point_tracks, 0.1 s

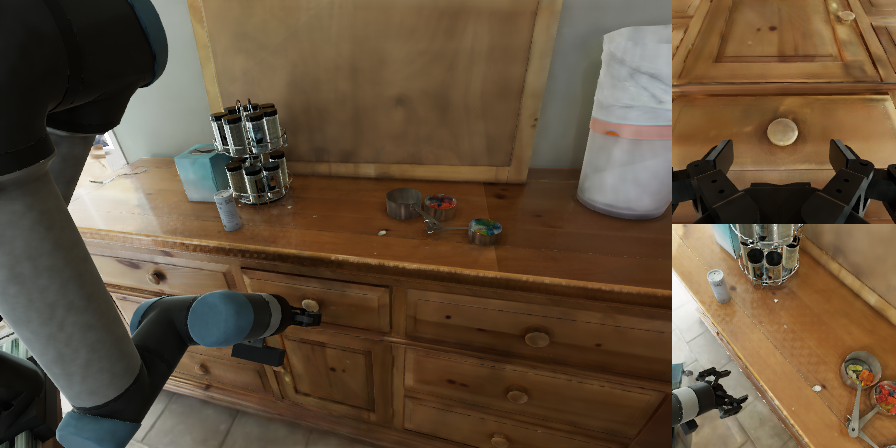R -89 196 721, 26 23 94, -95 -9 29, 85. Camera 405, -9 -84 -53
0: (271.2, 314.7, 0.608)
1: (318.1, 316.9, 0.706)
2: (274.4, 309.0, 0.736)

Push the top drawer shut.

done
